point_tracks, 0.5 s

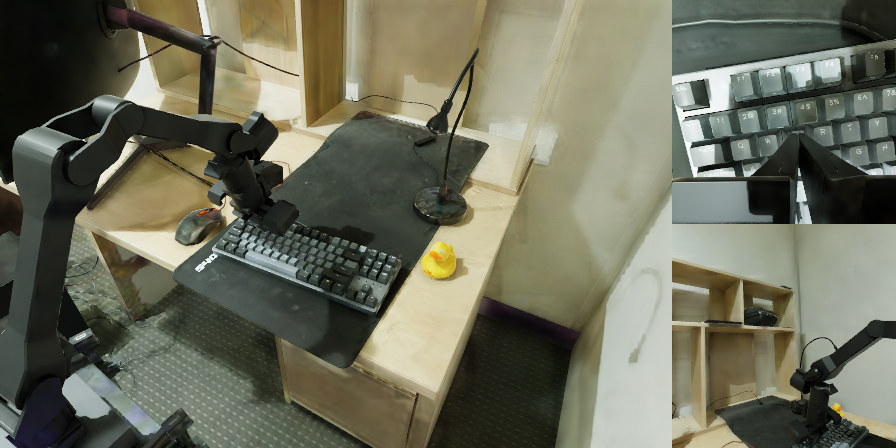R -147 5 875, 17 59 79, 82 37 -45, 0. Camera 622, 0 -77 -64
0: (242.9, 187.3, 0.781)
1: (259.3, 224.7, 0.880)
2: (266.7, 228.4, 0.871)

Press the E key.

0: (243.5, 190.7, 0.786)
1: (259.5, 227.6, 0.885)
2: (266.8, 231.3, 0.876)
